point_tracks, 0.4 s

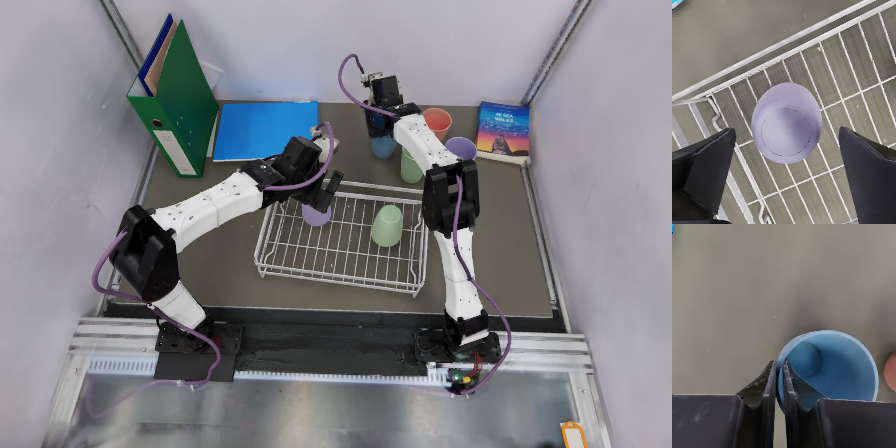R 107 -270 1122, -17 -26 95, 96 -25 10, 6. L -54 -79 963, 34 -15 93, 85 47 -24, 85. Camera 970, 0 -47 -88
0: (385.4, 131.6, 1.008)
1: (369.1, 130.9, 1.121)
2: (377.7, 128.9, 1.123)
10: (292.3, 196.0, 0.851)
11: (332.1, 201.9, 0.950)
12: (296.2, 182.5, 0.975)

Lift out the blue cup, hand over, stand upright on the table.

0: (385.2, 133.0, 1.014)
1: (369.8, 131.1, 1.126)
2: (376.5, 129.5, 1.128)
10: (294.2, 198.7, 0.871)
11: (334.4, 202.5, 0.968)
12: (298.9, 183.7, 0.994)
